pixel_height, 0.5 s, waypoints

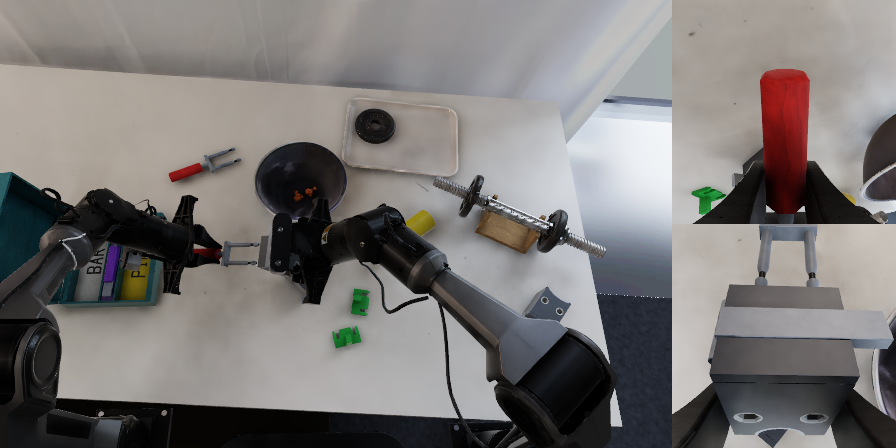R -36 707 269, -49 86 17, 7 -15 99, 52. L -187 762 293, 54 83 10, 9 -17 98, 20. Camera 867, 4 91 42, 100 -5 0

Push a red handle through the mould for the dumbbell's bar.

R295255161502500500459 L216255096499500496480
